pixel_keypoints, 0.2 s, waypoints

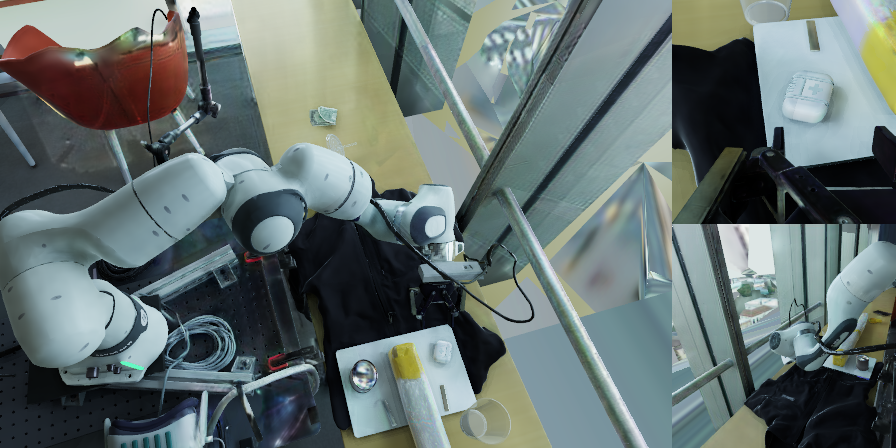R 247 248 1083, 5 98 20, -100 6 -6, 63. Camera 1133, 0 -46 -89

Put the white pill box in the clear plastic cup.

R603579494619647490588651492
